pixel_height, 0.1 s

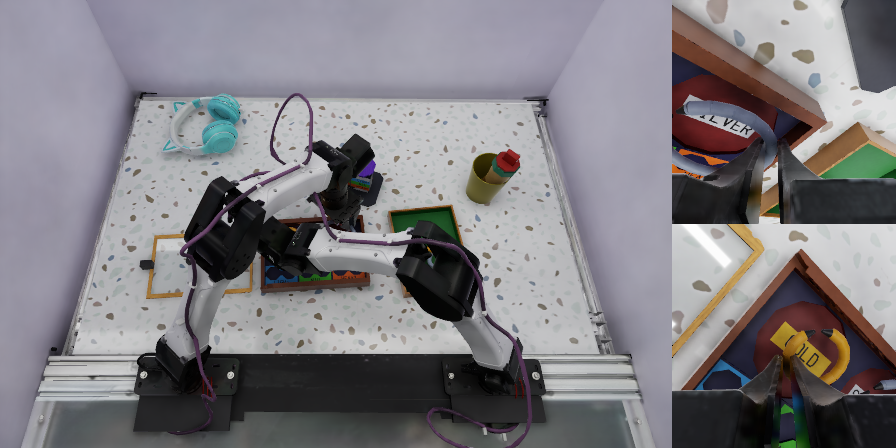R -113 916 445, -32 74 60, 66 -28 69, 9. L 38 917 501, 5 99 15, 70 -14 70, 10. Camera 964, 1 88 48, 100 -1 0

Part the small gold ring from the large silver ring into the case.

R280247039499496498491 L347225038500503498490
